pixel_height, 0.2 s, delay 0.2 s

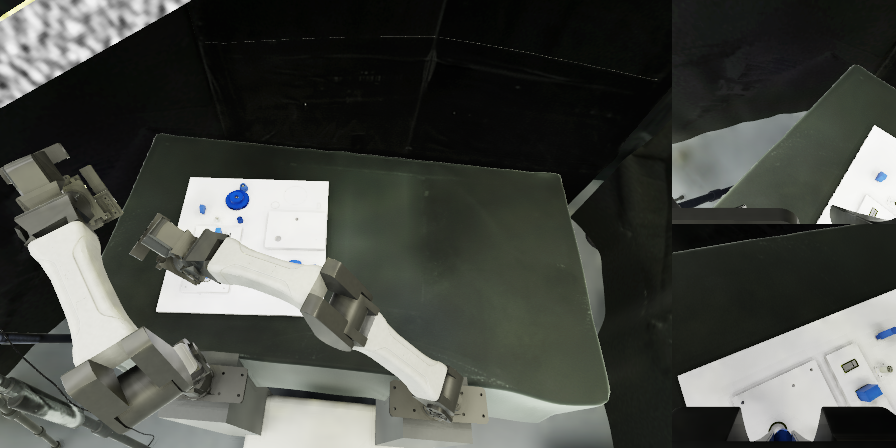R -288 828 367, -48 80 37, 43 -15 89, 13. L -453 665 392, -44 68 59, 80 -1 60, 72. Camera 899, 2 86 51, 100 -3 0

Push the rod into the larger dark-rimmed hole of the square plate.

R199271067500500499487 L092222233500500500502
